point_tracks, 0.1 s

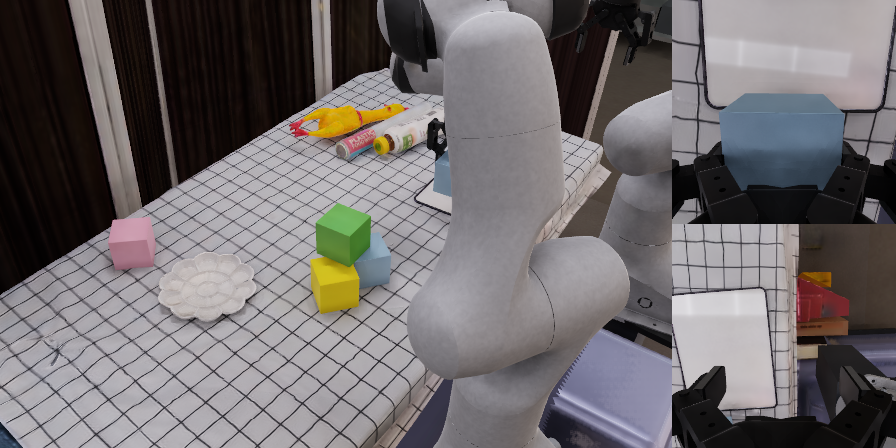R 513 -325 1255, -1 79 62, 78 40 -49, 85. L 242 -108 1302, 1 79 61, 84 33 -44, 65. Camera 840, 0 -79 -62
0: (620.9, -8.3, 1.181)
1: (577.3, 47.4, 1.281)
2: (630.7, 62.1, 1.229)
10: (464.7, 116.1, 1.228)
11: (477.6, 176.2, 1.284)
12: (438.5, 163.6, 1.320)

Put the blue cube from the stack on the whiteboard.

0: (633.7, -11.0, 1.190)
1: (589.5, 44.6, 1.289)
2: (643.2, 58.9, 1.238)
10: (473.7, 119.9, 1.257)
11: (476.6, 175.5, 1.322)
12: (456.2, 168.8, 1.341)
